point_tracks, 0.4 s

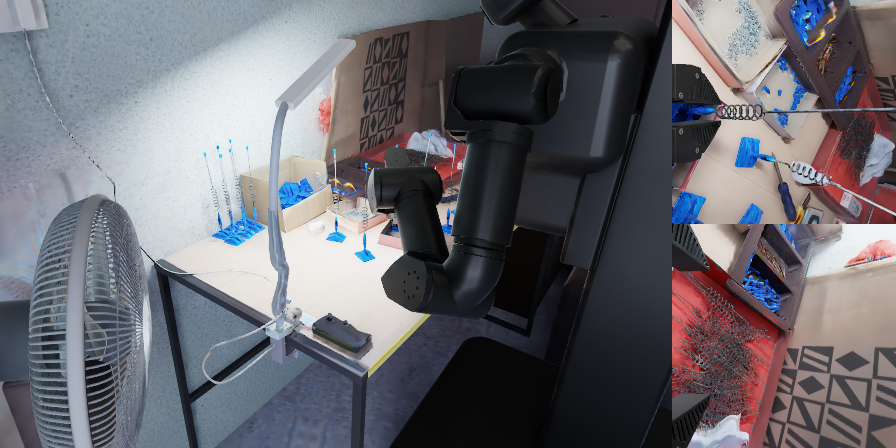R 350 -292 1565, -80 41 44, 24 -45 86, 108. L 164 -24 1282, 8 21 98, 100 -7 -6, 16. Camera 626, 1 -88 -47
0: (484.9, 109.8, 1.512)
1: (447.9, 135.8, 1.510)
2: (450.0, 123.9, 1.620)
10: (403.3, 202.9, 1.164)
11: (407.9, 214.1, 1.280)
12: (393.8, 215.0, 1.283)

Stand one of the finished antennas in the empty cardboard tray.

10: (403.6, 200.4, 1.148)
11: (408.1, 212.0, 1.264)
12: (393.9, 213.0, 1.266)
